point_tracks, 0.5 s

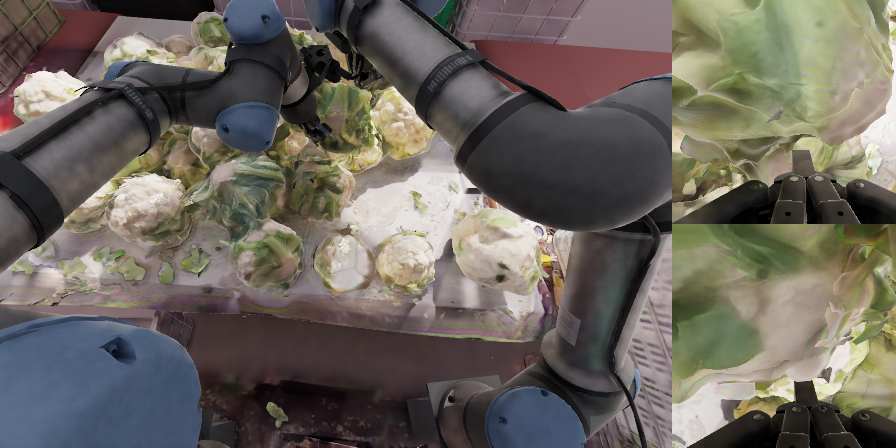R 54 -323 760, -9 52 85, -53 -75 40, 0. L -46 -193 698, 21 24 95, 73 60 -31, 0. Camera 760, 4 -49 -87
0: (367.1, 41.0, 0.658)
1: (360.7, 93.5, 0.756)
2: (356.1, 88.7, 0.764)
10: (298.1, 105.3, 0.584)
11: (318.8, 139.7, 0.694)
12: (312.4, 135.1, 0.701)

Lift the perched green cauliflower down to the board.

0: (407.2, 56.9, 0.645)
1: (394.7, 108.2, 0.743)
2: (390.1, 103.0, 0.752)
10: (339.1, 117.9, 0.574)
11: (354.6, 150.8, 0.684)
12: (348.2, 145.6, 0.690)
